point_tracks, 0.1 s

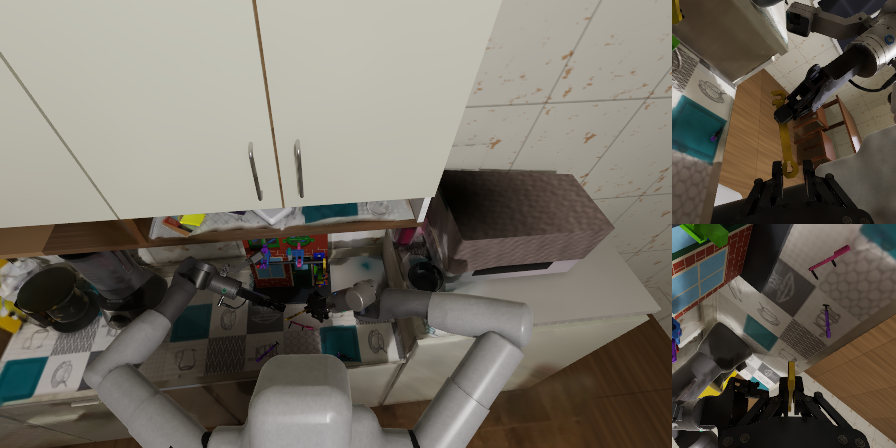R -84 258 1048, -60 32 74, 41 91 -6, 4. L -161 250 1033, 92 38 5, 9 -11 -99, 21. Camera 1231, 2 -63 -77
0: (331.4, 303.2, 0.960)
1: (306.5, 305.5, 1.049)
2: (309.8, 312.9, 1.048)
10: (244.3, 292.9, 1.028)
11: (281.5, 308.6, 1.013)
12: (282.4, 306.8, 1.054)

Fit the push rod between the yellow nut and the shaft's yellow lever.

0: (331.4, 303.2, 0.960)
1: (306.8, 306.1, 1.049)
2: (309.5, 312.2, 1.048)
10: (242.9, 292.2, 1.029)
11: (280.3, 307.7, 1.015)
12: (281.1, 305.9, 1.056)
